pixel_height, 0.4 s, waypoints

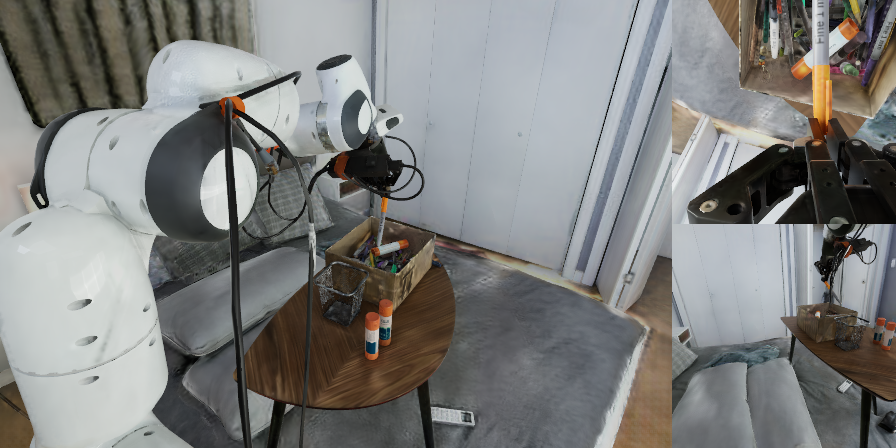R 111 359 844, 34 88 32, -88 18 43, 10. Camera 603, -1 47 88, 100 2 0

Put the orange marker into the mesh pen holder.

R365199261524497499490
